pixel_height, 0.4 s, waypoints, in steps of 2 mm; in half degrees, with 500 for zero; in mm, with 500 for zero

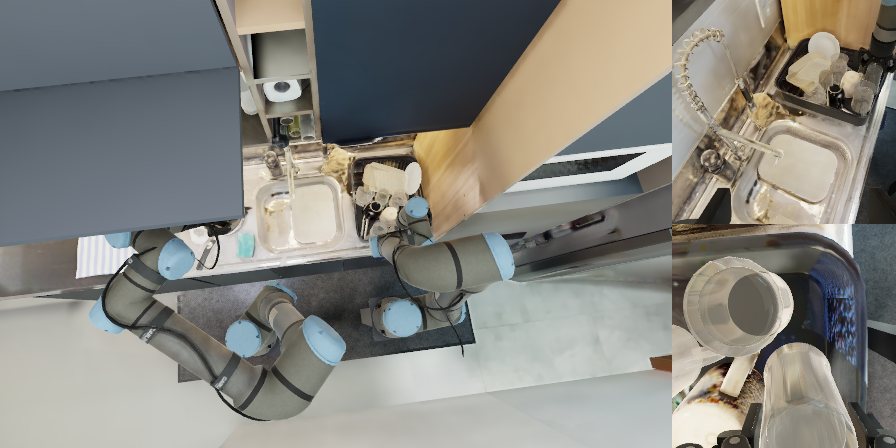R 274 1428 352, 0 100 -1, 3 -1 -100, 57. L -304 931 296, 51 75 42, 52 12 -85, 88. Camera 1572, 0 97 25, 100 0 0

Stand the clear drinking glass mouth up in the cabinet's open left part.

R403224103500500500459 L244203323511555501500
